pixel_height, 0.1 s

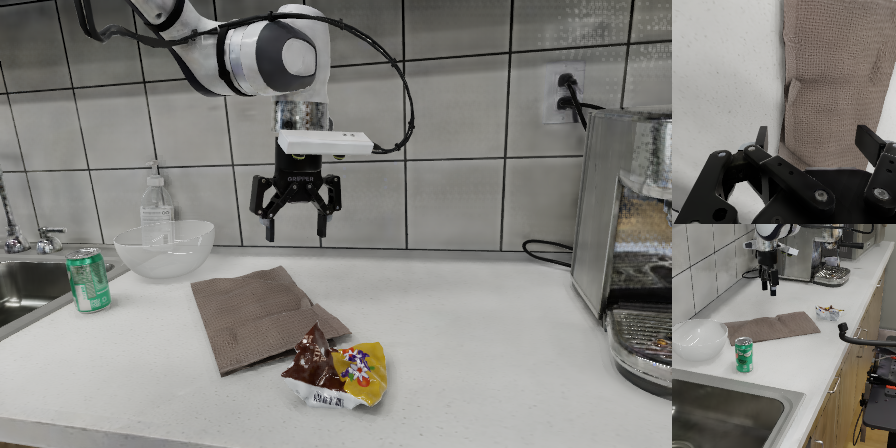R -76 205 692, -10 99 -4, -87 -11 -47, 88. Camera 322, -1 26 97, 100 6 0

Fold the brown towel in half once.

R298239117500501496501
